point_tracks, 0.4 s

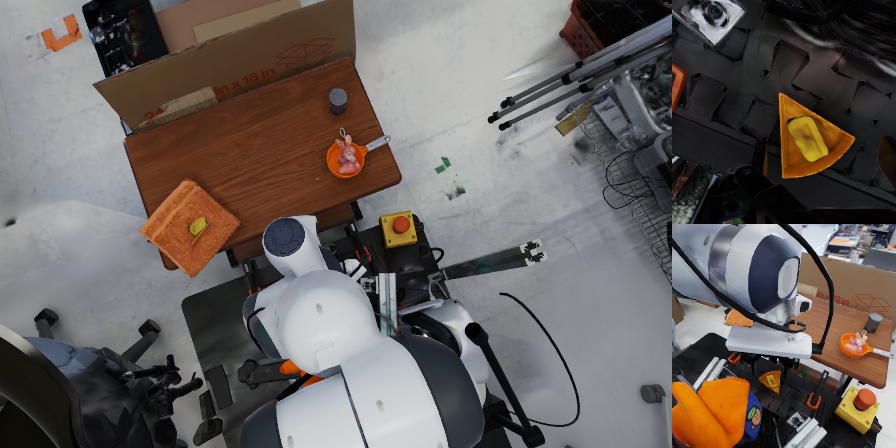R -48 125 1108, 10 30 95, -69 71 -15, 76. Camera 1154, 0 -17 -99
0: (306.1, 268.1, 0.994)
1: (329.1, 264.3, 1.116)
2: (299.5, 295.3, 1.101)

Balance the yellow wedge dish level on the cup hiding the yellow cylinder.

0: (306.8, 269.6, 1.028)
1: (328.9, 265.5, 1.149)
2: (300.1, 295.6, 1.134)
